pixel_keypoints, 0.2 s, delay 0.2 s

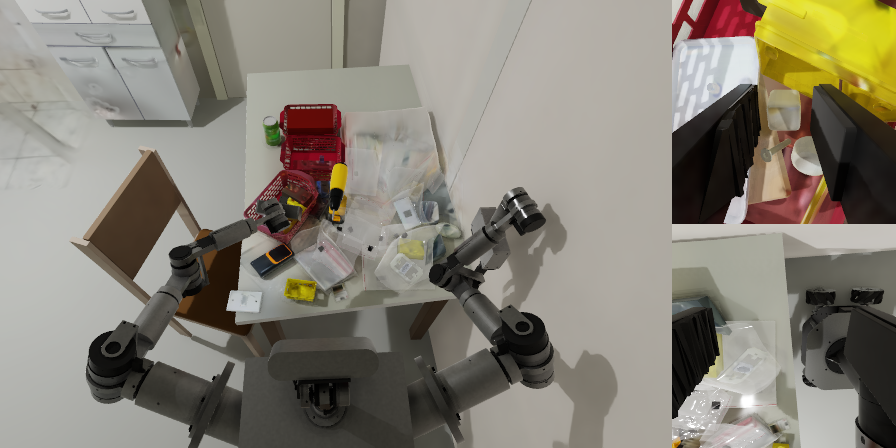R 405 105 1129, -1 57 82, 3 82 -57, 72. L -187 -35 1425, 2 8 100, 99 16 -3, 29. Camera 1242, 1 -53 -85

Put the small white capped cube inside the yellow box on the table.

R652521500635534500642575500 L444479502455486502445484501
